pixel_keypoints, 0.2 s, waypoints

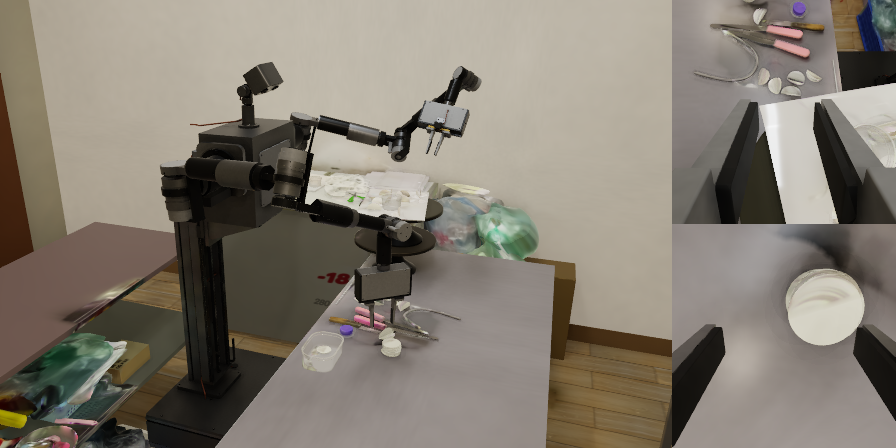R 131 274 1691, 1 94 34, 95 -11 28, 54. L 319 -243 1986, -35 92 -18, -90 -27 34, 22. Camera 941, 0 -94 -34

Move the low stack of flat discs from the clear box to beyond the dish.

R546588500534648501556642500 L607343500590389499600392501
